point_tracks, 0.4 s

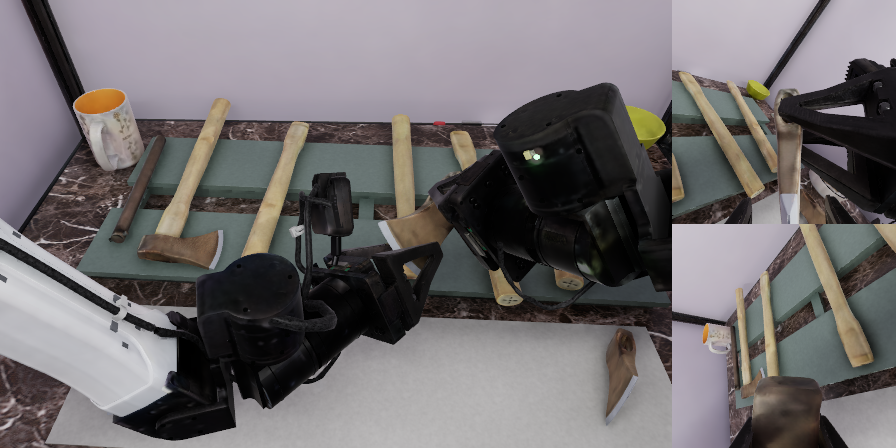R 116 -20 499, -36 -17 92, 62 69 37, 36. L 75 29 483, 74 -48 47, 53 -1 -85, 43. Camera 562, -1 -71 -70
0: (539.7, 224.6, 0.389)
1: (436.3, 183.4, 0.488)
2: (466.4, 222.9, 0.509)
10: (319.6, 325.3, 0.426)
11: (436.4, 255.8, 0.456)
12: (393.1, 253.0, 0.509)

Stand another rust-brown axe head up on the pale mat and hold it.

0: (539.6, 226.6, 0.391)
1: (446.4, 199.5, 0.498)
2: (457.3, 213.4, 0.505)
10: (335.5, 301.4, 0.433)
11: (449.5, 234.7, 0.463)
12: (405.1, 234.6, 0.517)
